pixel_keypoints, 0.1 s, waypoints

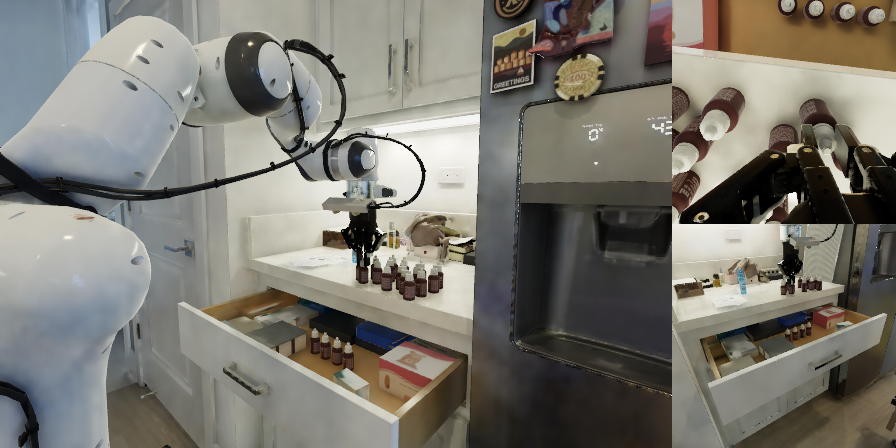R 75 101 960, 3 99 14, -79 -7 61, 19. Camera 278, 0 -99 -12

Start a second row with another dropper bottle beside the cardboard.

R527483497529548503523548491
